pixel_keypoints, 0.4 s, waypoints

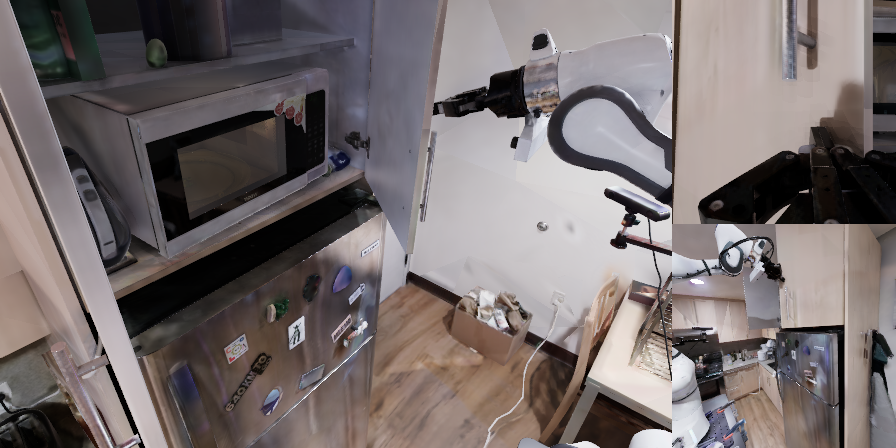R 182 -212 776, -74 0 67, -61 41 -68, 0. Camera 512, 0 -85 -52

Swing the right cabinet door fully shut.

R583315498528330496522333496
